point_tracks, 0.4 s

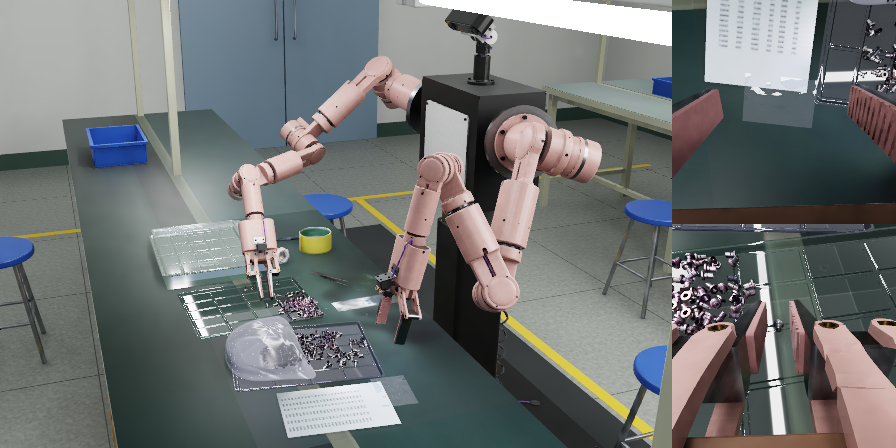R -168 166 1891, 17 89 -42, -97 8 -23, 16. L 102 211 1510, -23 94 24, -34 -30 89, 81. Camera 837, 0 -94 -34
0: (259.4, 247.8, 1.941)
1: (273.4, 292.2, 1.895)
2: (258.5, 293.8, 1.887)
10: (404.6, 276.1, 1.481)
11: (378.8, 323.1, 1.555)
12: (399.8, 345.8, 1.465)

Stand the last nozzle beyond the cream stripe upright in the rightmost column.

0: (259.5, 248.9, 1.940)
1: (273.4, 293.4, 1.894)
2: (258.6, 295.0, 1.886)
10: (404.7, 276.1, 1.481)
11: (378.8, 323.1, 1.555)
12: (399.8, 345.8, 1.465)
